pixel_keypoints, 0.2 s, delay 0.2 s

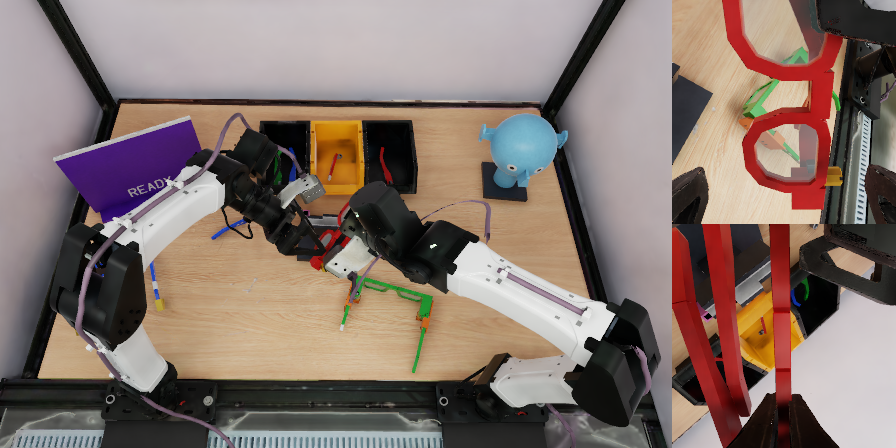R 31 -12 862, -36 -26 90, -75 -49 -45, 7. L -41 27 885, 75 49 44, 26 40 -88, 83. Camera 964, 1 -50 -87

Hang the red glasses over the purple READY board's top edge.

R548517498522492496513484499 L431476509492543507478506511
